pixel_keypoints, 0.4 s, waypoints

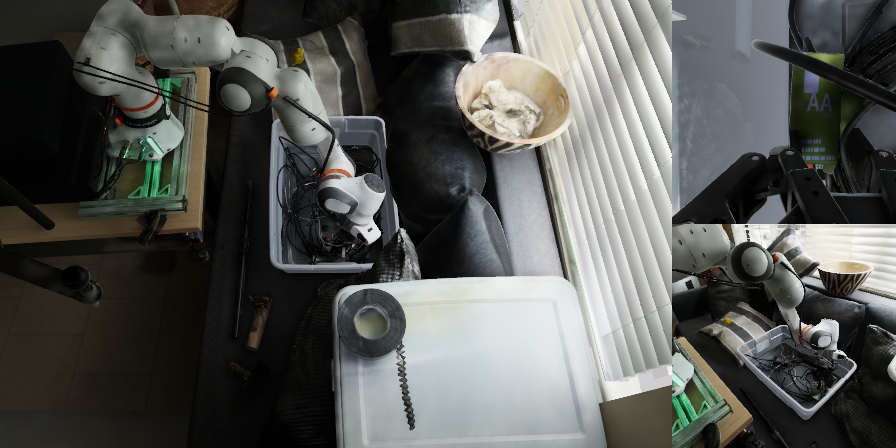R -9 104 1517, -33 63 70, -3 -75 66, 38. Camera 1128, -1 -45 -89

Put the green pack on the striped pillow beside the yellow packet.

R504457426498499446498492429
